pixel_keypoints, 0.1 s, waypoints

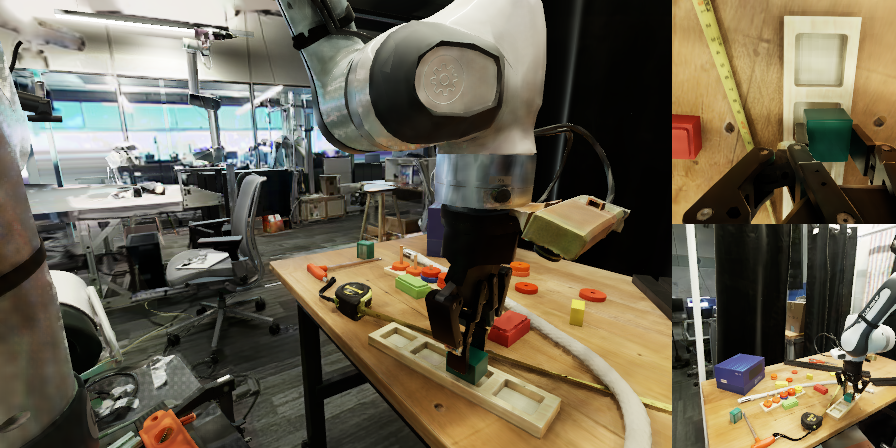R 145 143 366, 3 98 21, -75 16 -64, 32. Camera 261, -3 -98 -21

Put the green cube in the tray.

R640550510639697482629708537
